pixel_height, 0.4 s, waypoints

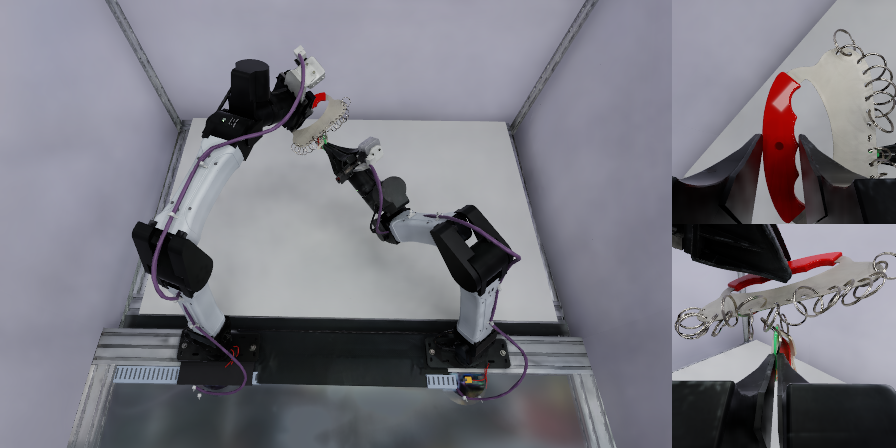R -23 681 585, -62 -42 66, 73 1 69, 3. L -75 609 646, 61 34 72, 65 31 -70, 29. Camera 955, -1 88 48, 100 1 0

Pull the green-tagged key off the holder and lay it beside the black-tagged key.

R328150262497499497497 L306105348500500499471
